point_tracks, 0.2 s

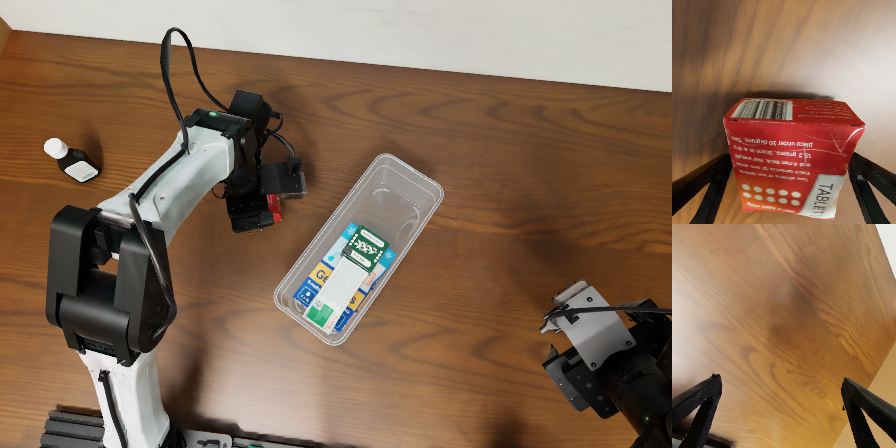R 314 134 529, 18 -18 97, 75 -61 -25, 87. L -151 -37 790, 0 32 95, 18 93 -32, 86. Camera 761, -1 -31 -95
0: (641.0, 385.8, 0.413)
1: (553.2, 356.1, 0.543)
2: (631.5, 307.9, 0.516)
10: (239.9, 175.5, 0.676)
11: (257.1, 230.6, 0.773)
12: (250.0, 177.8, 0.806)

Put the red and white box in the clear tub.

0: (640.8, 385.7, 0.413)
1: (552.8, 356.3, 0.543)
2: (631.5, 307.7, 0.516)
10: (240.5, 177.2, 0.681)
11: (257.1, 229.1, 0.779)
12: (251.0, 182.8, 0.809)
